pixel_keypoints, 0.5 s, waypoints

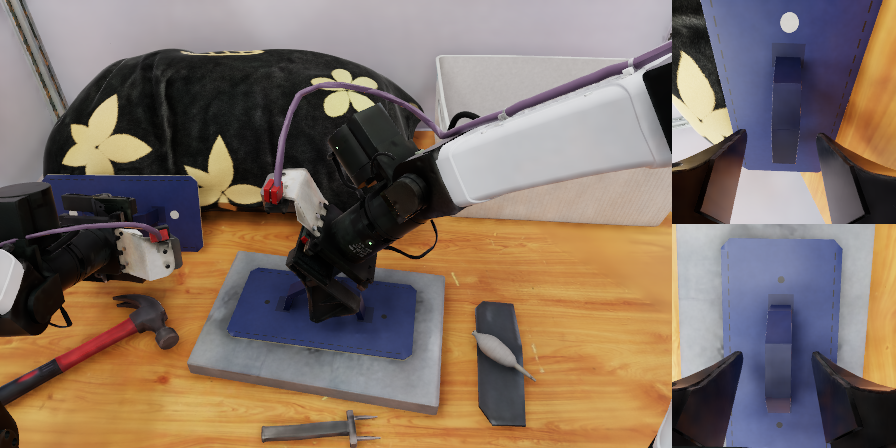R -20 84 635, -67 49 56, 15 -65 75, 65. L -325 -4 723, 21 -34 92, 3 94 34, 66. Camera 549, -2 -75 -67

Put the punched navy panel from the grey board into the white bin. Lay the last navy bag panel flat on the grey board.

R552531500480616524486576478 L215545500277518491272474510
